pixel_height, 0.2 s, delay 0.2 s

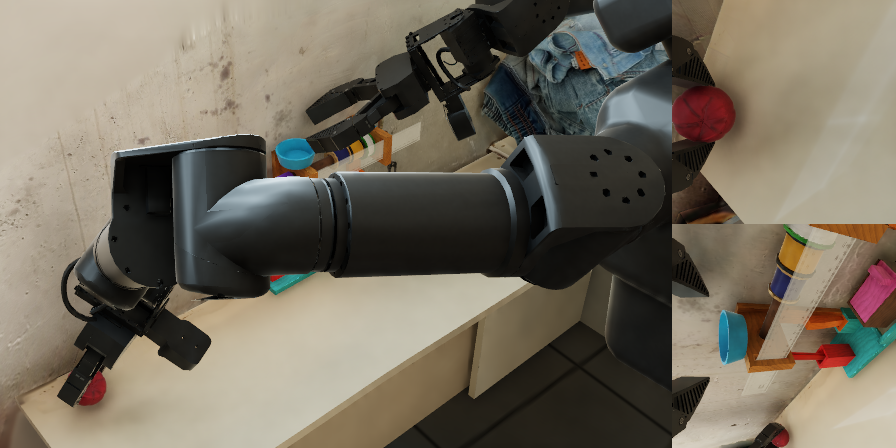R -35 649 1059, -87 49 -2, 2 0 -100, 74. L -344 876 781, -47 87 17, -34 0 -94, 48. Camera 904, 0 61 79, 100 0 0

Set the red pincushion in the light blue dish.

R316129255500500500501 L081379036500500500495
